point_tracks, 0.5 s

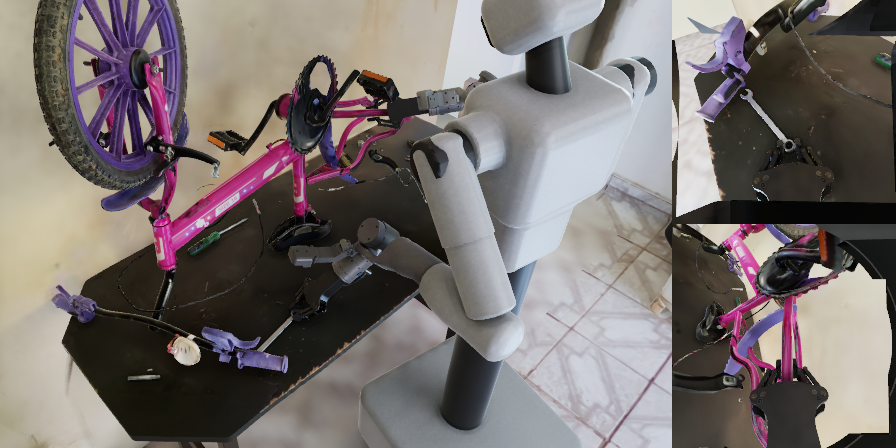R 84 -266 1391, -98 14 13, -16 -98 -15, 19. L -88 193 1269, -71 64 30, -29 -65 71, 22. Camera 1012, 0 -74 -67
0: (420.1, 105.6, 1.376)
1: (371.7, 122.0, 1.394)
2: (369.3, 105.9, 1.388)
10: (334.7, 278.2, 1.233)
11: (294.0, 304.4, 1.284)
12: (298.6, 318.8, 1.254)

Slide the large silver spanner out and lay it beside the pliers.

0: (420.5, 102.7, 1.382)
1: (371.7, 114.0, 1.403)
2: (370.6, 105.7, 1.399)
10: (343.3, 270.7, 1.247)
11: (303.5, 298.1, 1.294)
12: (305.1, 304.9, 1.280)
